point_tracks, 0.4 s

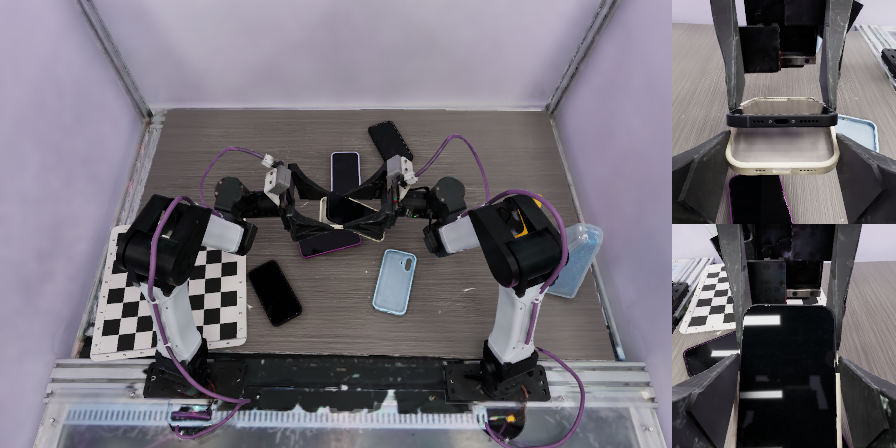R 30 -30 924, -100 -7 -7, 2 -84 54, 75. L -16 -28 930, 99 -4 -11, -2 85 -53, 75. Camera 956, -2 -50 -87
0: (407.3, 213.5, 0.933)
1: (350.2, 229.0, 0.899)
2: (350.3, 191.2, 0.950)
10: (272.1, 213.3, 0.943)
11: (327.7, 230.2, 0.904)
12: (329.1, 192.2, 0.955)

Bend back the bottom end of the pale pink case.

0: (407.6, 211.9, 0.927)
1: (350.2, 218.7, 0.904)
2: (350.4, 196.4, 0.932)
10: (272.5, 213.9, 0.945)
11: (328.4, 222.1, 0.918)
12: (329.1, 200.4, 0.946)
